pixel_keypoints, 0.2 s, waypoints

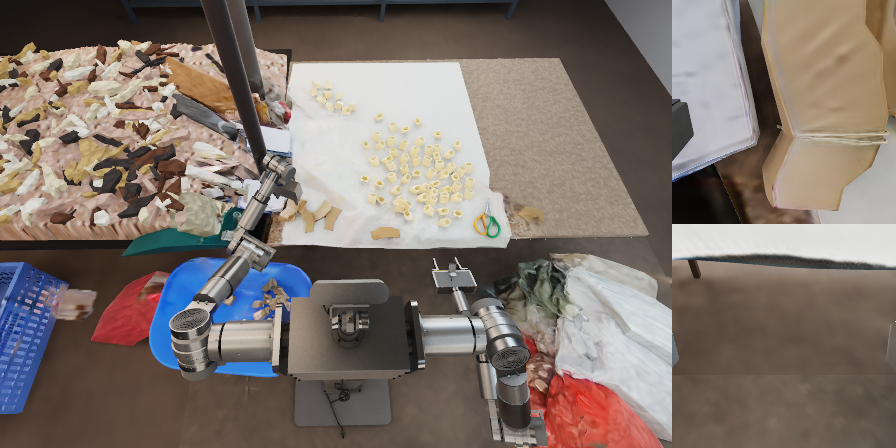R 453 154 1399, -1 -62 78, 100 -3 -1, 80. L -204 -102 1407, 5 37 93, 93 32 -18, 80. Camera 1518, 0 -47 -88

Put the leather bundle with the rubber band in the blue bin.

R616588500596556499620555500 L448452499462476500444466498
